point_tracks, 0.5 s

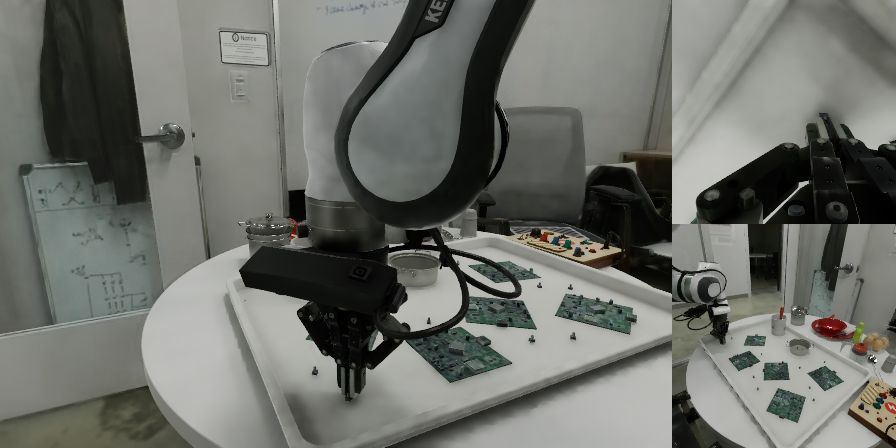R 18 176 440, 2 97 25, -88 -11 47, 1. Camera 305, -2 -97 -25
0: (350.8, 281.9, 0.409)
1: (360.5, 384.8, 0.435)
2: (343.3, 379.1, 0.445)

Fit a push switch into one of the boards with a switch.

0: (354.5, 255.4, 0.400)
1: (363.6, 362.0, 0.426)
2: (347.1, 357.1, 0.435)
